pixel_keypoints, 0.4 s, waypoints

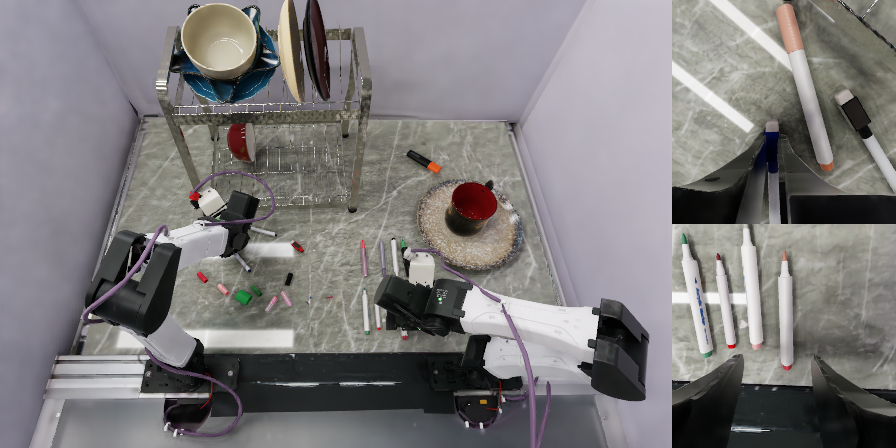R 152 200 922, -6 2 100, 100 0 6, 57. L -275 47 1049, -44 -6 90, 76 -56 33, 12. Camera 956, 2 -50 -87

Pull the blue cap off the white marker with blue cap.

R573624520526611493559615522 L399528467394518470386524474
